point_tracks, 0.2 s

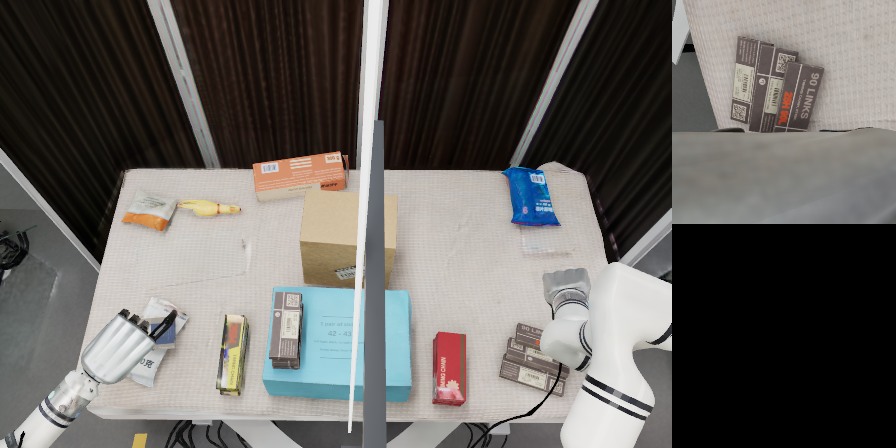R 431 180 1120, -5 68 73, 12 -72 68, 67, tips -21 80 131, -34 135 145, -31 76 88, -43 78 70, -59 76 60. L -324 190 1037, 36 -11 93, 67 -66 -34, 88, tips 2 72 139, 15 145 149, 19 75 87, 34 77 76, 49 78 63. Camera 1200, -1 -49 -87
0: (579.3, 278.5, 1.033)
1: (560.3, 335.2, 1.091)
2: (554.1, 298.2, 1.150)
3: (-0.021, 0.080, 0.131)
4: (-0.034, 0.135, 0.145)
5: (-0.031, 0.076, 0.088)
6: (-0.043, 0.078, 0.070)
7: (-0.059, 0.076, 0.060)
10: (107.8, 350.1, 0.926)
11: (173.5, 311.2, 1.019)
12: (139.7, 346.9, 1.055)
13: (0.002, 0.072, 0.139)
14: (0.015, 0.145, 0.149)
15: (0.019, 0.075, 0.087)
16: (0.034, 0.077, 0.076)
17: (0.049, 0.078, 0.063)

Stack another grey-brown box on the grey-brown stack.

0: (579.7, 286.7, 1.060)
1: (558.8, 342.9, 1.115)
2: (556.3, 304.9, 1.179)
3: (-0.021, 0.081, 0.131)
10: (107.9, 350.2, 0.926)
11: (173.9, 310.9, 1.018)
12: (139.5, 347.2, 1.056)
